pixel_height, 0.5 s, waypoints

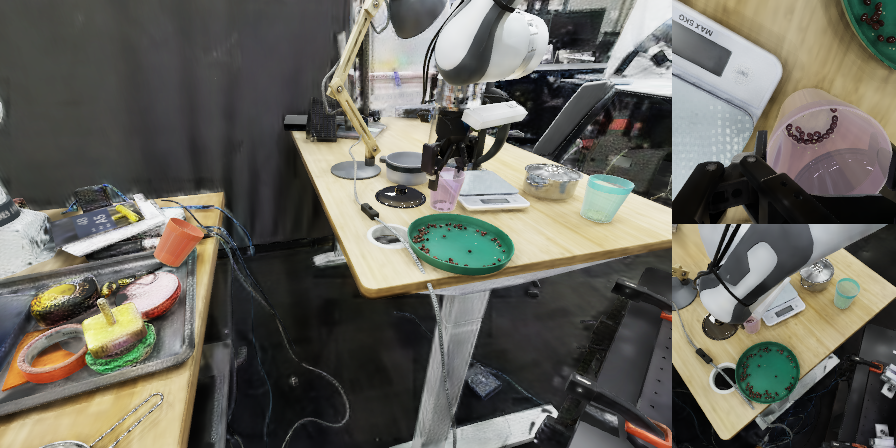R 240 283 671, 1 100 -1, -86 0 -52, 75. Camera 341, -1 49 87, 100 1 0

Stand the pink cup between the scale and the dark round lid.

R445185055501499501459
